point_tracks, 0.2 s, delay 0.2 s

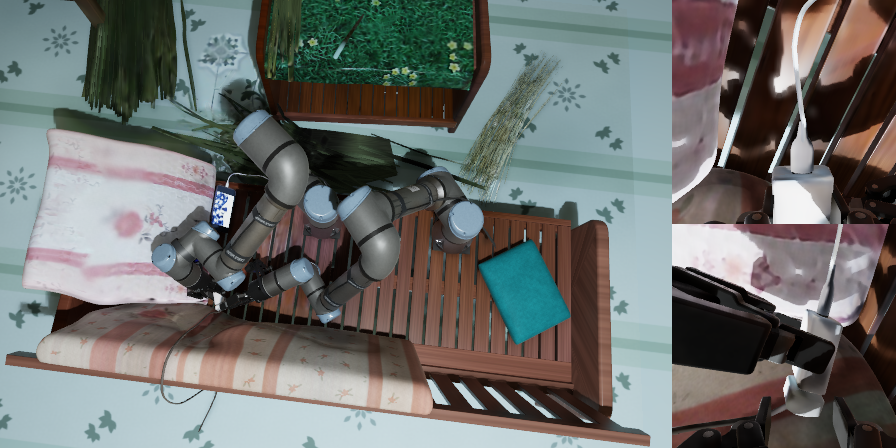R -367 277 1628, -86 43 26, 33 11 94, 47. L -399 244 1646, 32 49 81, 93 -31 -18, 38. Camera 1750, 0 -25 -97
0: (256.1, 292.0, 1.597)
1: (221.4, 306.8, 1.597)
2: (232.1, 305.7, 1.659)
10: (199.4, 281.7, 1.549)
11: (226.3, 293.2, 1.641)
12: (211.3, 298.0, 1.651)

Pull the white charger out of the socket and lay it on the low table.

0: (254.4, 292.5, 1.599)
1: (219.8, 307.2, 1.600)
2: (230.5, 306.1, 1.661)
10: (199.4, 281.7, 1.549)
11: (221.4, 294.8, 1.644)
12: (216.2, 296.4, 1.648)
